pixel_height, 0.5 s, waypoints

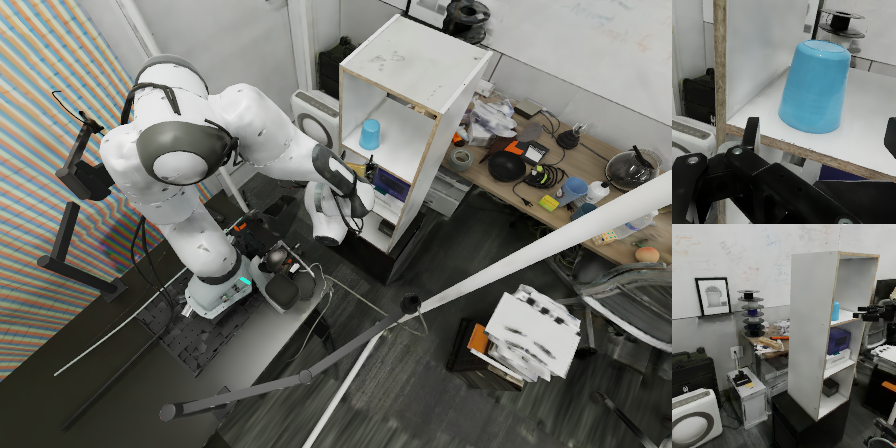R 69 791 660, 28 12 95, 96 -10 -27, 88. Camera 849, 0 89 46, 100 0 0

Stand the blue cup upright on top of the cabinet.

R371131044517509507500
